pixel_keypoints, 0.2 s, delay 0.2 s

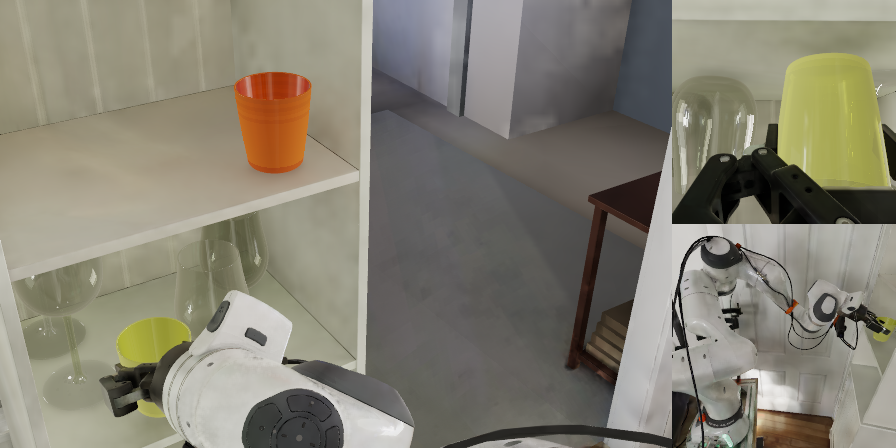R -189 144 876, -47 -1 88, -85 27 -45, 70. Camera 629, 0 -86 -50

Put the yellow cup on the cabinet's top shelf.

R385760404366711407316739425
